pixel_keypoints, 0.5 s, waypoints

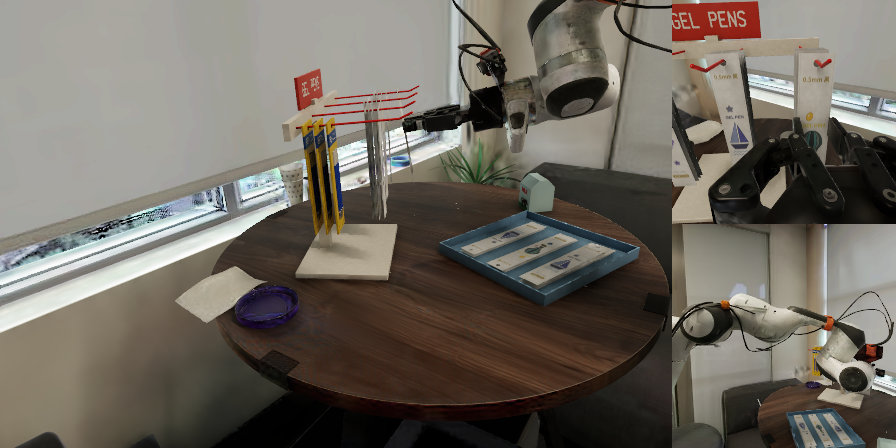R 143 -192 860, -95 13 29, 22 -37 90, 32. Camera 386, -9 -91 -39

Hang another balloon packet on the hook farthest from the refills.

R627344516563355524563351490
